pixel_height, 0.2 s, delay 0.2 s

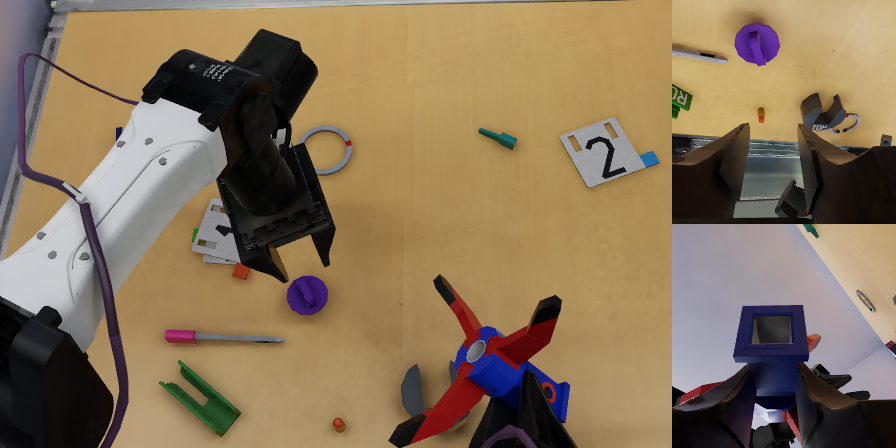R 98 715 166, 27 27 92, -66 75 -3, 31. L -110 715 308, 11 99 0, 94 -11 31, 42. Camera 854, -9 90 43, 99 10 0

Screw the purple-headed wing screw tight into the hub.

R521392141501499500485 L298272092499483513501
